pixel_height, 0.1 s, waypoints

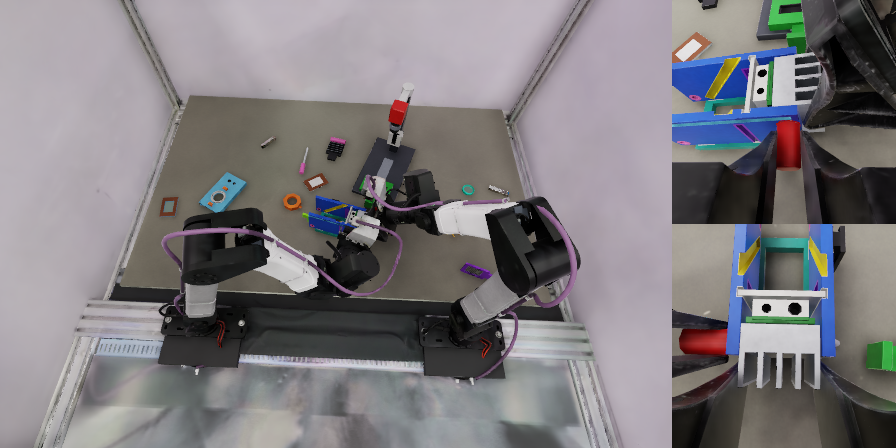R 94 818 456, -81 54 22, 29 5 95, 50. L 61 806 414, 25 27 93, 94 15 -29, 19. Camera 869, 1 87 49, 100 -2 0

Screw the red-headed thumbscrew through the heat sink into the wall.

R366225051500499500486 L356236065504500514495
